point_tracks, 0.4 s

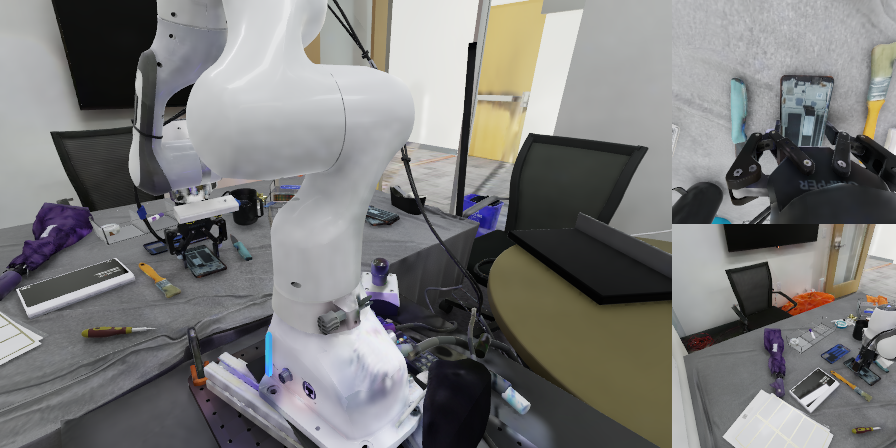R -345 93 888, 0 92 38, -79 23 -57, 76. Camera 433, 0 -92 -38
0: (194.1, 216.8, 0.841)
1: (219.7, 255.0, 0.915)
2: (181.8, 266.1, 0.860)

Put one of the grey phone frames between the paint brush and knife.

0: (193.4, 216.3, 0.840)
1: (215.5, 255.8, 0.908)
2: (185.1, 264.5, 0.864)
